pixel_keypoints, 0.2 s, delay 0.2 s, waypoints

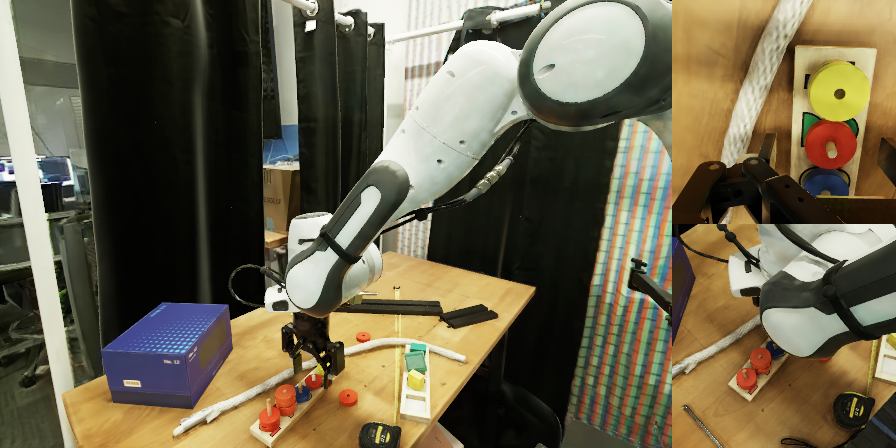R -47 316 674, 2 97 24, 82 12 -56, 71. Camera 495, -2 -97 -24

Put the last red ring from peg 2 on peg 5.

R476651497463717495494740500
